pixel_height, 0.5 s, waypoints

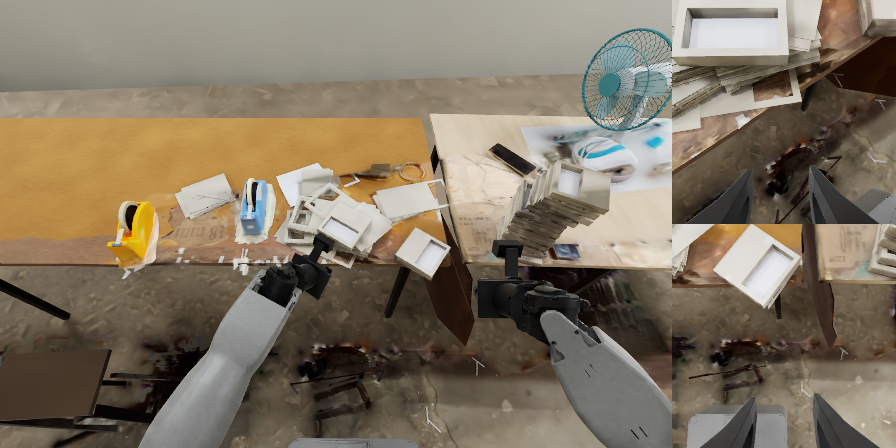R 302 632 262, 1 85 53, 100 0 -1, 35. L -34 770 375, 39 75 53, 81 -1 -58, 34. Base. Head 0 56. Camera 887, 0 83 56, 100 0 0

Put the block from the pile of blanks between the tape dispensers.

R486291255500500500501 L323270117500500500501 B519500500
